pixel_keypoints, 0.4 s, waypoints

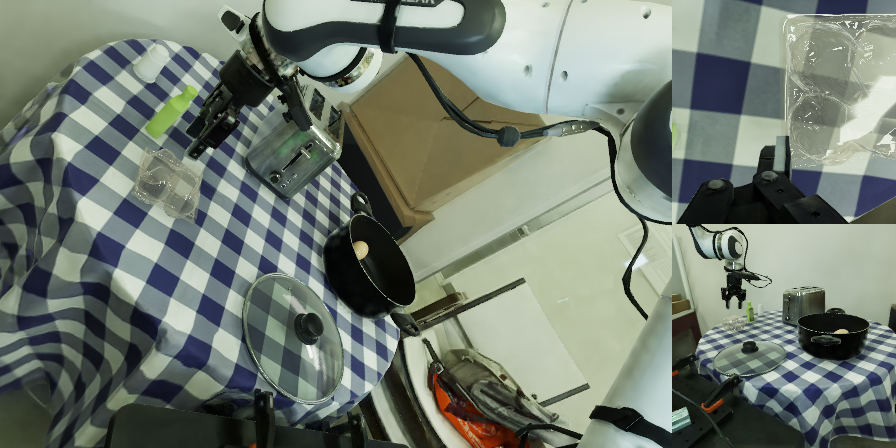R -228 -127 666, -70 63 32, 23 63 -74, 68. Camera 508, 73 -51 -45

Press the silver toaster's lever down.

R442309553394374529387382585
